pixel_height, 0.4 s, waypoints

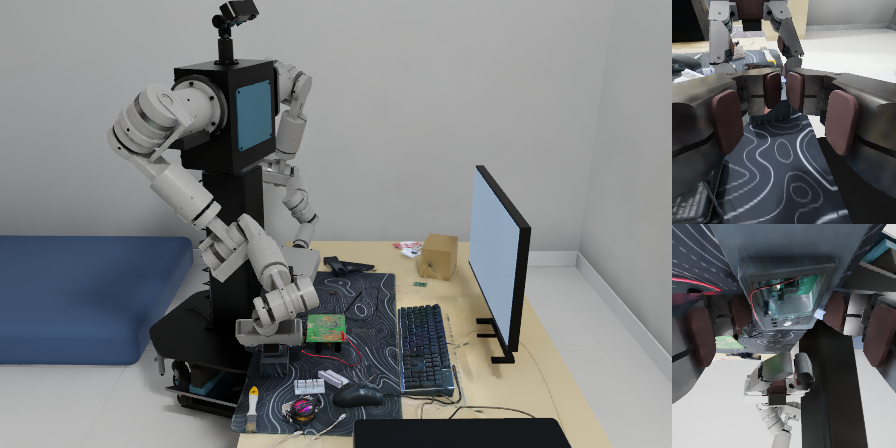R -167 928 1557, -3 64 77, -100 -3 -2, 69. L -183 877 1642, -21 30 -93, -97 2 23, 20. Camera 962, 0 34 94, 100 0 0

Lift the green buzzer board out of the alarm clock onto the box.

R276347033500500500499 L271315087500500500499
